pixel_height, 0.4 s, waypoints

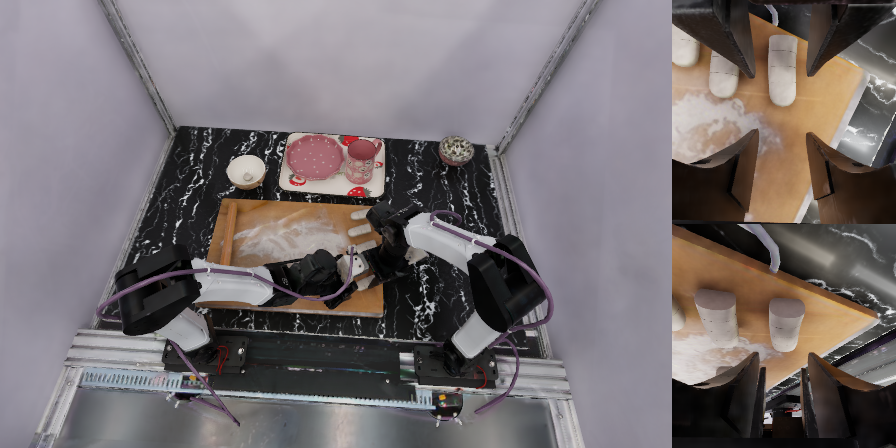R 108 873 354, -12 99 -6, 41 -1 -91, 45. L 46 878 325, 72 63 29, 38 -2 -92, 44. Camera 934, 2 86 51, 100 -2 0

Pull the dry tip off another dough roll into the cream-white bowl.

R369277061500499500501 L354283067505496494501
